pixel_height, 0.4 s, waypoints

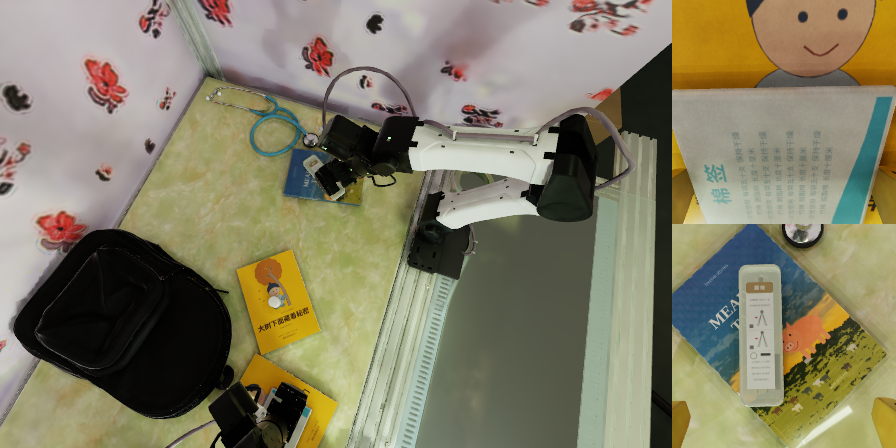R 14 647 354, -30 88 38, 78 0 62, 92. L -115 739 -182, 2 100 -3, 44 2 90, 89. Camera 766, 0 95 32, 100 0 0

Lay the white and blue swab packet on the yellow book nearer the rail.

R342168119500500500501 L280419029502500501494
